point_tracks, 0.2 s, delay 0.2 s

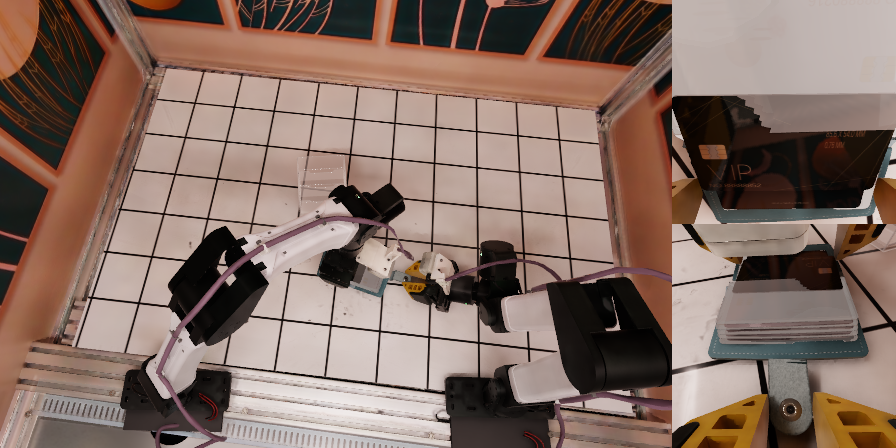R 152 115 870, -86 -11 50, 32 -87 37, 21. L 18 67 878, -5 34 94, -36 87 -33, 85. Camera 868, 1 -36 -93
0: (467.6, 289.8, 0.810)
1: (406.5, 288.1, 0.863)
2: (411.5, 270.1, 0.878)
10: (349.0, 238.6, 0.765)
11: (335.8, 278.8, 0.861)
12: (353.3, 233.9, 0.895)

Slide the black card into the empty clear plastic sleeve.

0: (467.6, 289.7, 0.810)
1: (406.7, 287.5, 0.863)
2: (411.4, 270.6, 0.878)
10: (347.1, 236.9, 0.763)
11: (332.1, 276.1, 0.859)
12: (348.8, 232.2, 0.893)
